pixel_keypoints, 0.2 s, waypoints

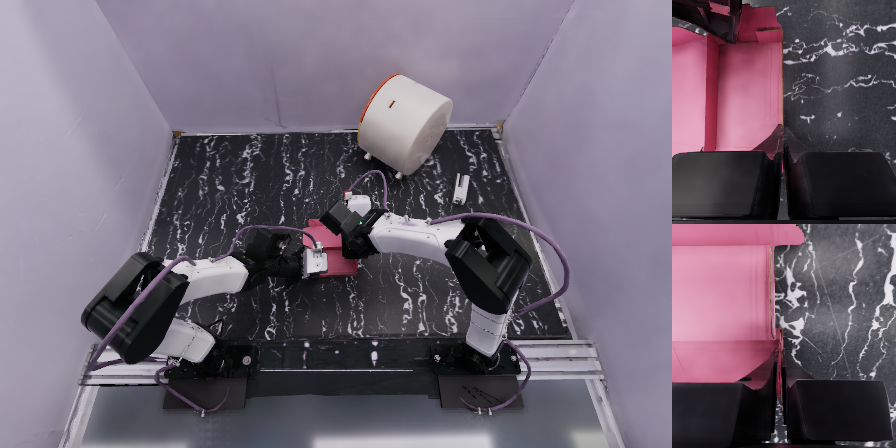R 52 72 912, 0 2 100, 100 -5 0, 4. L -53 134 883, 81 19 55, 5 92 -39, 1. Camera 856, 0 -51 -86

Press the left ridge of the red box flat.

R522545504516541503521540503 L439568500480580502480572498
